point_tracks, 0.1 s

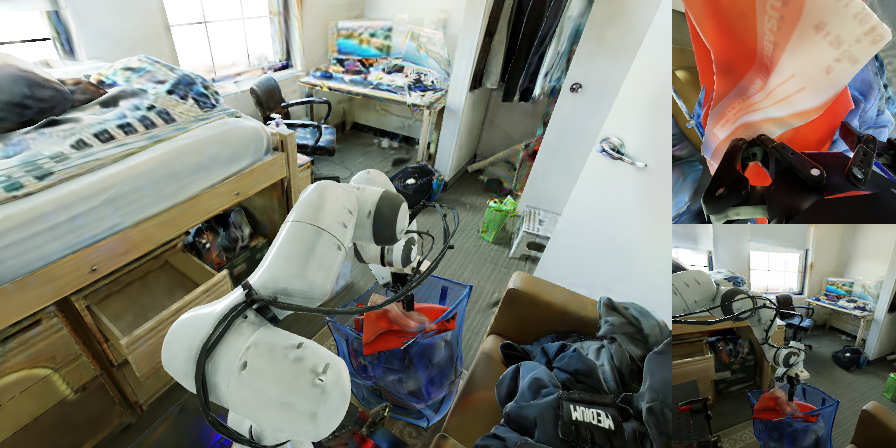R 227 296 1180, 5 92 38, -18 -37 91, 89. Camera 1526, 0 -81 -59
0: (402.5, 279.8, 1.135)
1: (407.5, 319.6, 1.131)
2: (396.3, 300.8, 1.230)

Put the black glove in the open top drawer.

0: (402.9, 279.5, 1.132)
1: (408.0, 319.4, 1.127)
2: (396.7, 300.7, 1.227)
